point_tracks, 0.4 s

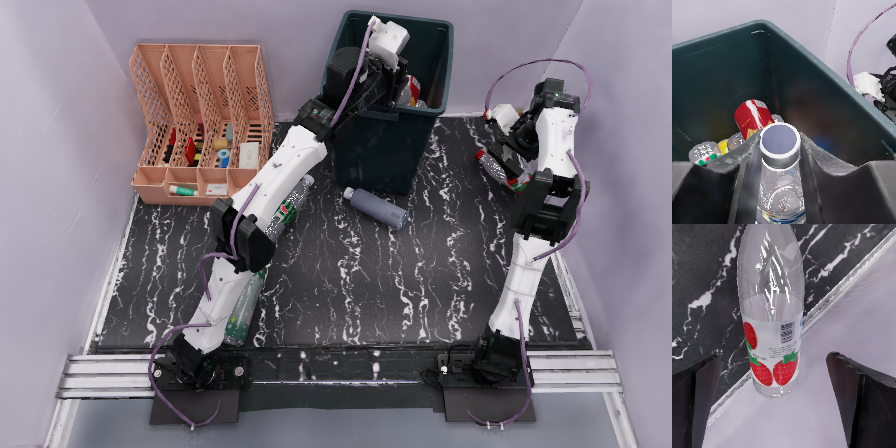R 481 -164 1077, -4 21 98, 68 -71 18, 88. L 131 -309 849, 66 -62 42, 75 58 -31, 29. Camera 947, 0 -51 -86
0: (543.5, 143.3, 0.960)
1: (506.6, 176.0, 1.067)
2: (531.2, 147.8, 1.087)
10: (362.9, 103.6, 0.798)
11: (408.9, 80.3, 0.841)
12: (390.0, 69.1, 0.856)

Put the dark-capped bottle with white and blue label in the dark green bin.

0: (544.1, 143.1, 0.958)
1: (507.1, 175.6, 1.066)
2: (531.9, 147.2, 1.085)
10: (361.4, 99.3, 0.792)
11: (415.6, 76.1, 0.822)
12: (380.5, 59.1, 0.854)
